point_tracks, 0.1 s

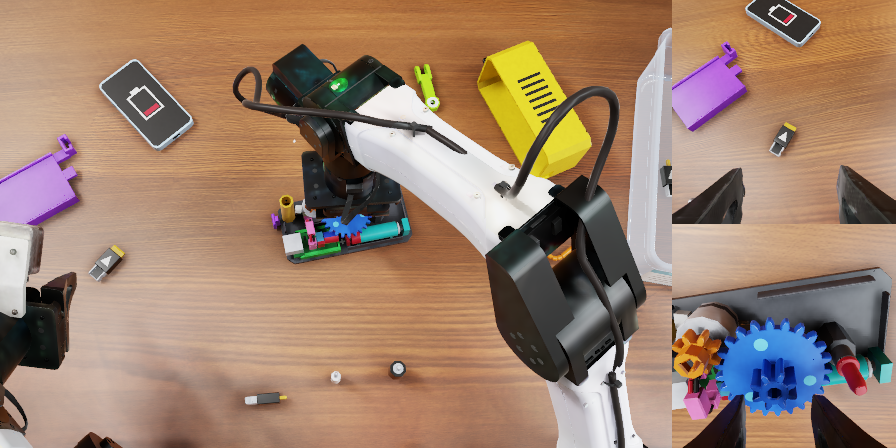R 15 -20 885, 0 34 94, 100 -6 2, 31. L -285 56 736, 8 -45 89, 99 12 -3, 43. Camera 906, 1 -31 -95
0: (351.1, 164.8, 0.772)
1: (327.4, 208.6, 0.884)
2: (370.8, 206.0, 0.885)
10: (-17.5, 355.6, 0.629)
11: (75.6, 285.2, 0.735)
12: (11.8, 277.4, 0.737)

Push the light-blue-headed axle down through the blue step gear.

0: (350.3, 157.9, 0.757)
1: (324.9, 200.9, 0.869)
2: (368.0, 198.5, 0.871)
10: (-17.4, 355.6, 0.629)
11: (75.7, 285.3, 0.735)
12: (11.9, 277.4, 0.737)
